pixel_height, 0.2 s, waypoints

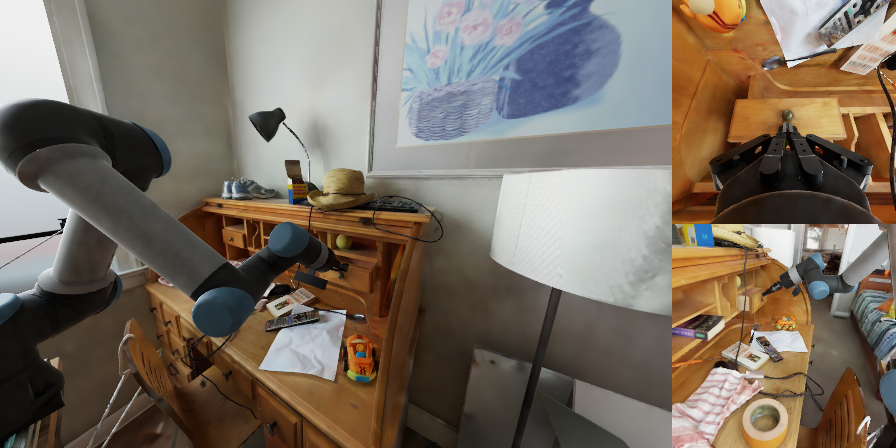R 12 279 593, 42 58 70, -86 -1 51, 1. Camera 509, 0 21 98, 100 0 0

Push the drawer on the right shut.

R345264230500500499499
